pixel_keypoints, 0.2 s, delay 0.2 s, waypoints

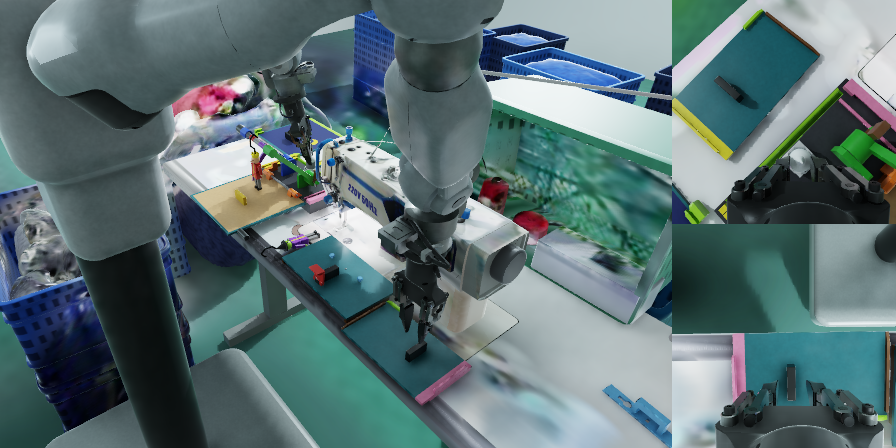R 132 183 850, 0 82 57, -61 -44 65, 33. L -69 -172 1347, 25 81 53, -14 57 -81, 23. Camera 711, 0 -82 -58

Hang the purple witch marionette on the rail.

R583581500587675502568649498 L461344500472413496476398504
